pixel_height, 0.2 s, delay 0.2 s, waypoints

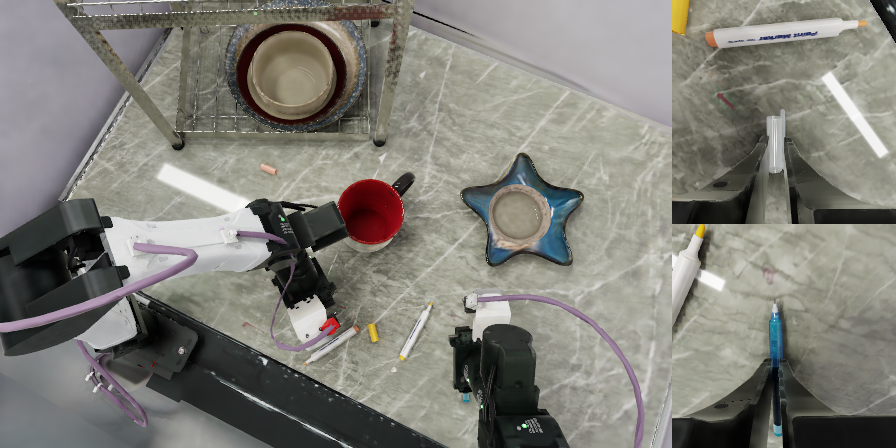R 204 760 -48, -3 88 47, 100 -1 7, 8. L -49 759 39, 30 76 -58, -89 -1 -46, 13. Camera 777, -1 97 23, 100 1 0

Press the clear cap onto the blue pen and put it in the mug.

R462357017498499501492 L311300021502502501487
